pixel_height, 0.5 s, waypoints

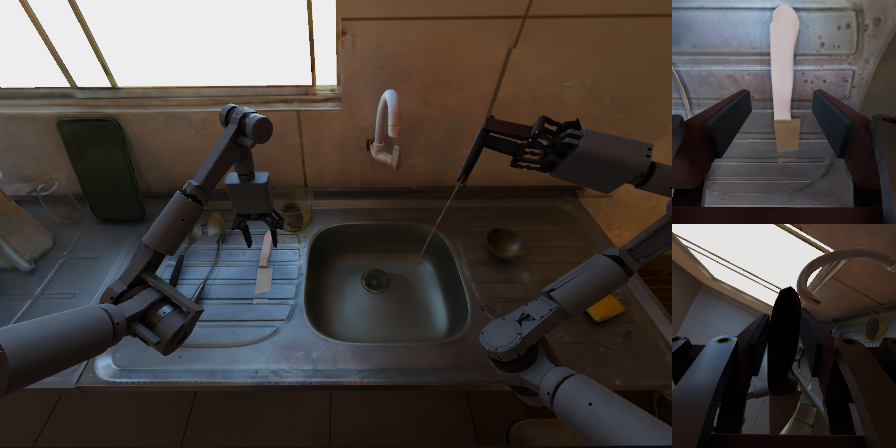R 236 261 445, -91 -8 41, 11 91 41, 28. L -188 593 515, 0 100 -7, 100 0 0, 55. Base. Head 0 46. Camera 648, -1 72 70, 100 1 0

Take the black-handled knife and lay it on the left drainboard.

R520162388513482510472 L262242055500500500501 E500500
